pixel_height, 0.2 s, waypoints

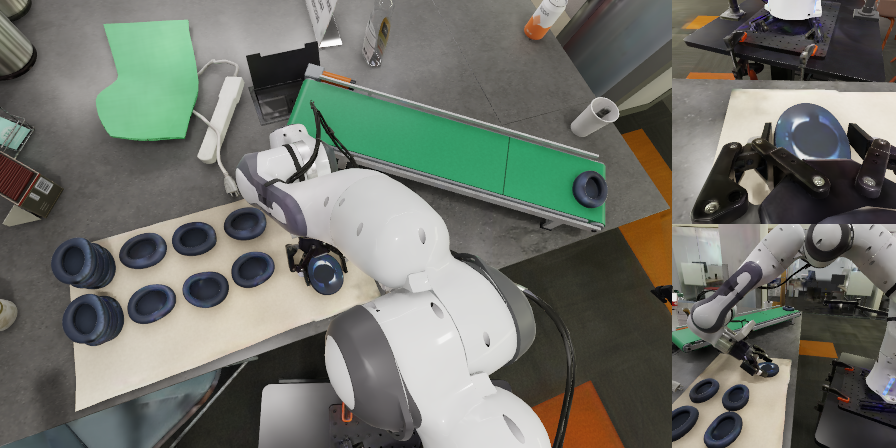R 53 798 134, 29 54 -79, -94 0 -34, 88. Camera 818, 9 94 32, 100 -9 0

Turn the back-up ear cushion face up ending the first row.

R327278020500500500460
